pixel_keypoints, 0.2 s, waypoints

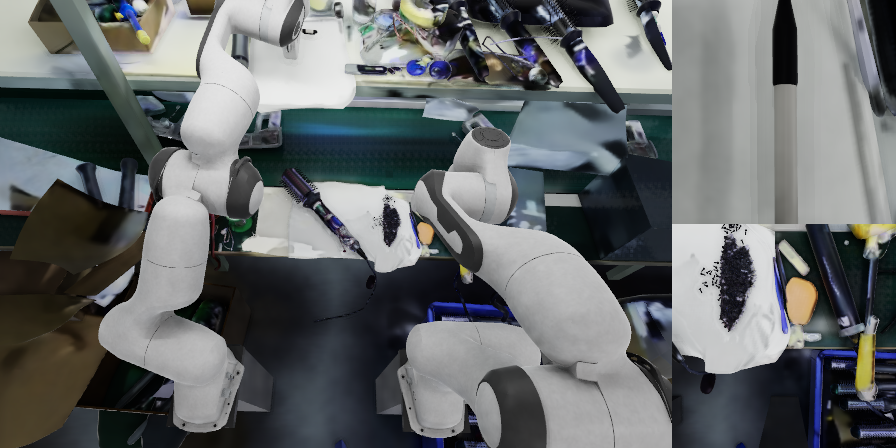R 278 -22 937, -2 49 87, 100 3 1, 78. L -107 -533 1027, 0 -3 100, 11 -99 -3, 8. Camera 1119, 2 -49 -87

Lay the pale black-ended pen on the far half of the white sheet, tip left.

L458175507463205506462216506
